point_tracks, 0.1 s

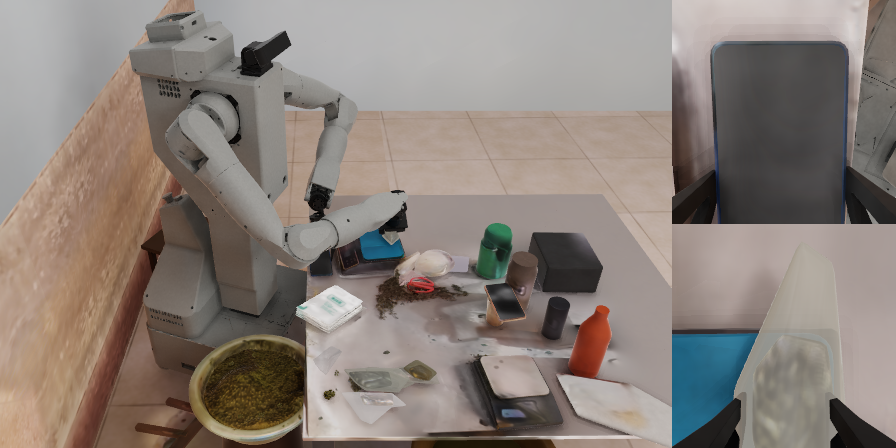R 189 26 2188, -5 45 89, 99 -6 9, 46. L -56 123 2156, 3 97 26, -100 5 -7, 77. Camera 1334, 0 -83 -56
0: (393.3, 215.6, 2.081)
1: (379.8, 231.8, 2.185)
2: (398.0, 230.6, 2.191)
10: (318.8, 226.0, 2.125)
11: (306.4, 259.5, 2.153)
12: (333.7, 258.1, 2.159)

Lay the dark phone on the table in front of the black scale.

0: (393.5, 215.1, 2.079)
1: (375.0, 231.6, 2.181)
2: (403.0, 229.9, 2.190)
10: (318.5, 225.0, 2.124)
11: (304.2, 258.7, 2.151)
12: (335.3, 257.1, 2.158)
